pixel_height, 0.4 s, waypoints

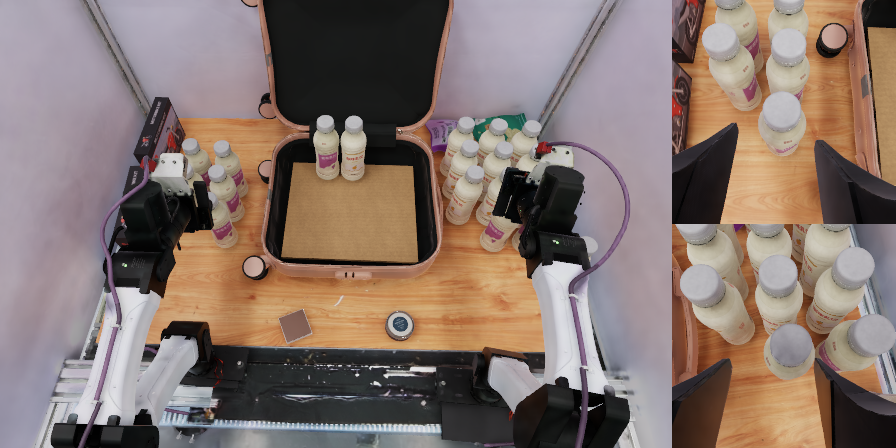R 362 717 491, 17 45 88, 98 0 -19, 59. L -302 714 484, 3 39 92, 100 1 -4, 57. Camera 961, -1 86 51, 100 2 0

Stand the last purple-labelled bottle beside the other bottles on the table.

R451164281507484497499 L194202247500500500500
